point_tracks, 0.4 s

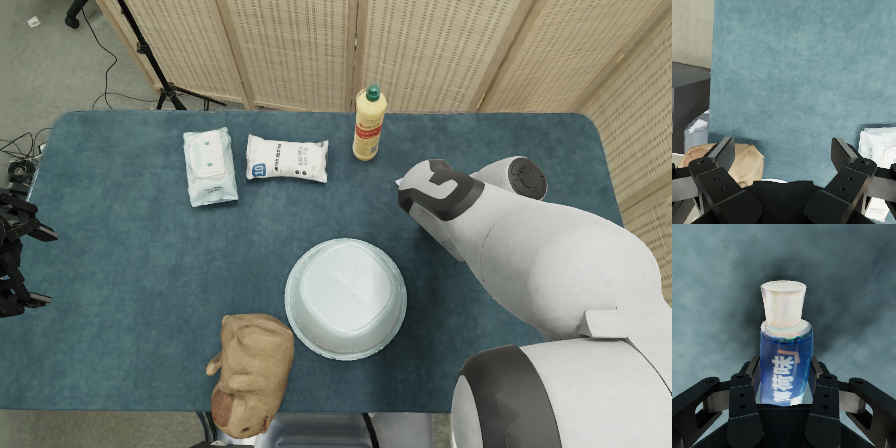R 227 -23 896, -17 13 98, -85 48 -21, 41. L -403 61 545, 7 37 93, -17 -91 38, 85. Camera 852, 1 -37 -93
0: (460.8, 204.4, 0.778)
1: (446.3, 207.7, 0.902)
2: (425.0, 220.4, 0.889)
10: (-36.5, 238.6, 0.434)
11: (49.3, 233.1, 0.565)
12: (40.6, 305.5, 0.525)

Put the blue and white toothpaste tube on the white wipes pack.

0: (445.4, 186.6, 0.744)
1: (424.2, 197.4, 0.863)
2: (417.1, 202.6, 0.858)
10: (-36.2, 238.5, 0.434)
11: (49.5, 233.1, 0.565)
12: (40.8, 305.4, 0.525)
